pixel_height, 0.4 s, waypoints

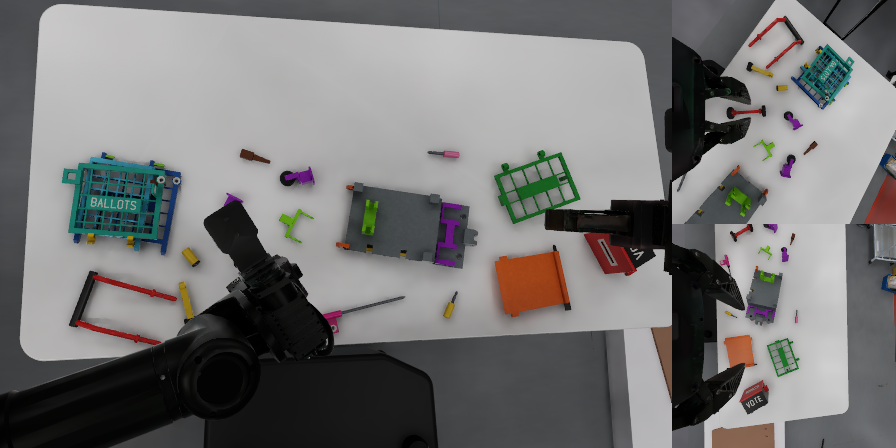R 451 609 119, 0 97 22, 100 -1 2, 96. L 7 761 42, -14 97 21, 83 0 56, 28. Camera 843, 17 97 16, 98 -18 0

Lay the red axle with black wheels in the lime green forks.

R572218234 L260282056500492500499
